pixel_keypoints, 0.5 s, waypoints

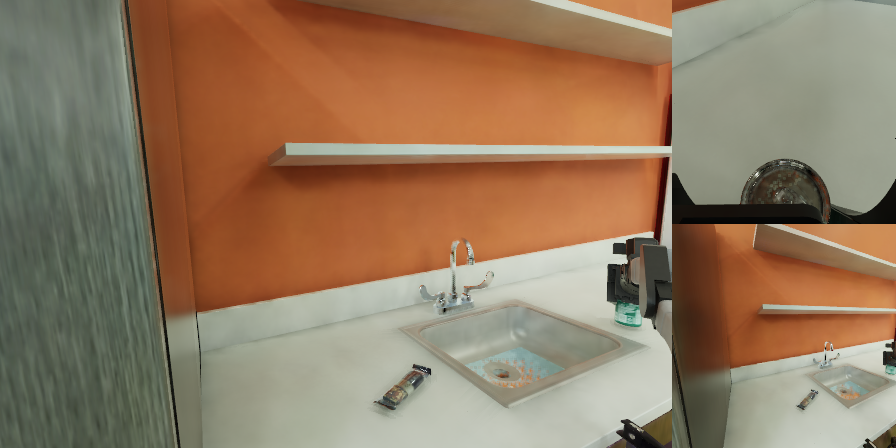R 804 221 895, 53 29 80, 82 4 -56, 54. Camera 431, -4 -99 -13

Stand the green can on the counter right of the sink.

R801616501778617498808623504
